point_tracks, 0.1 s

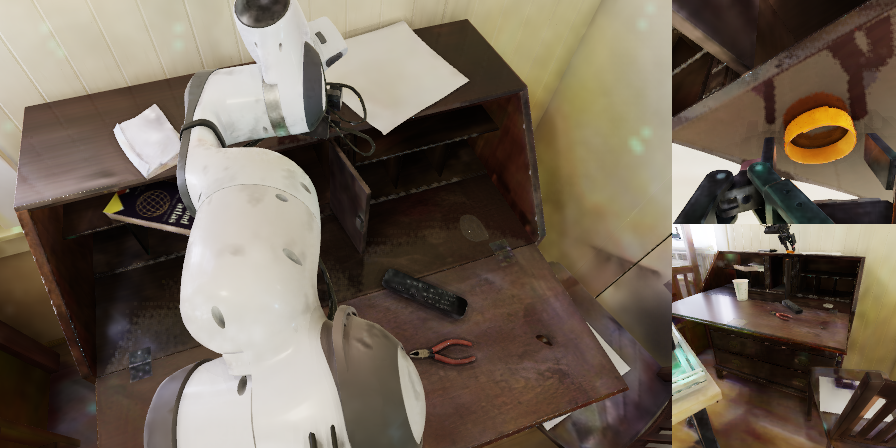R -48 -231 846, 11 9 99, -97 -19 13, 68. Camera 837, 0 -56 -83
0: (299.2, 81.6, 0.728)
1: (333.0, 110.3, 0.841)
2: (290.0, 103.4, 0.852)

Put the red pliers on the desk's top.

0: (298.0, 69.0, 0.683)
1: (334.5, 101.7, 0.795)
2: (289.7, 93.6, 0.807)
